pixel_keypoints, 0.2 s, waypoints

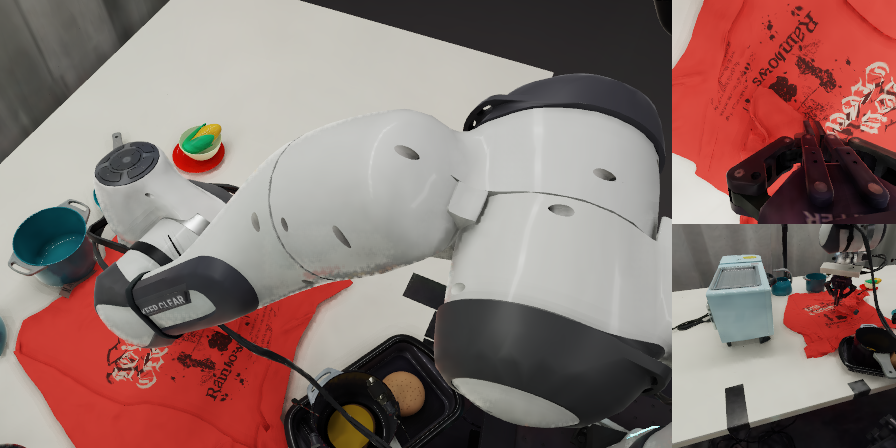R -223 136 876, -1 58 81, -94 27 -21, 8. Camera 847, 0 -58 -82

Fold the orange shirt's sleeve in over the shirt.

R336606496361659496348664498
